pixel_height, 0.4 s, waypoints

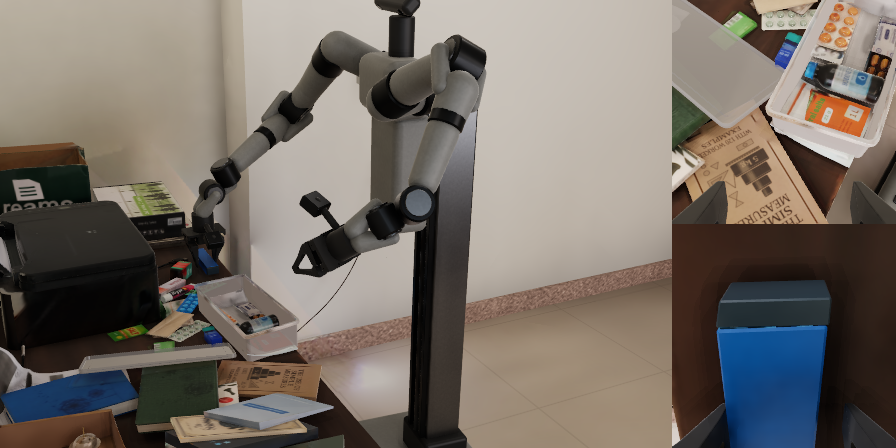R -343 812 1940, 1 100 0, -90 1 -44, 45. L -56 582 1378, -66 58 48, 59 0 81, 49. Base. Camera 832, 0 34 94, 100 0 0

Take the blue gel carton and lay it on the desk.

R201243073499500503502 L306264250500500500501 B500500500
